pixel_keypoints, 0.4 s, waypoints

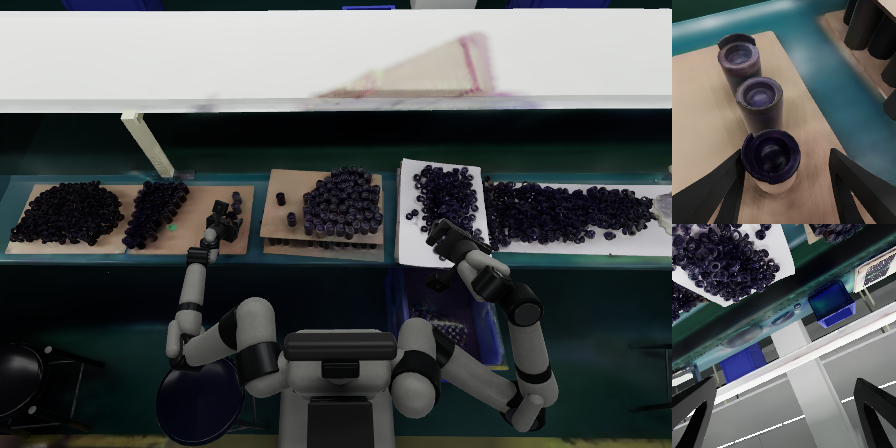R 268 23 872, 1 -40 92, -85 -48 -20, 89. L -359 -19 1330, 31 -44 84, 93 33 -17, 53. Camera 1197, 1 -48 -88

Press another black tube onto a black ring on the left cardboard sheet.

R631551498632529497597498499 L375509460407491462386479464
